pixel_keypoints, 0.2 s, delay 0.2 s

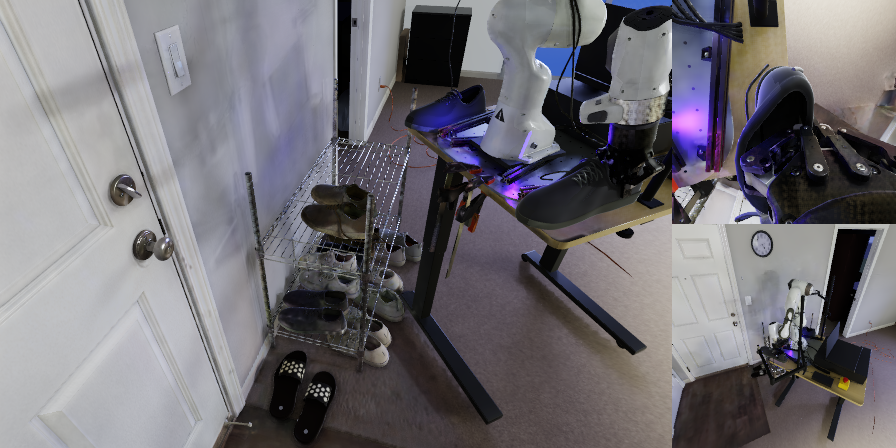R 610 -71 819, 27 79 55, 30 48 -83, 7. Camera 570, 0 -78 -62

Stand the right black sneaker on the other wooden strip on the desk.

R802361538788433531797439539
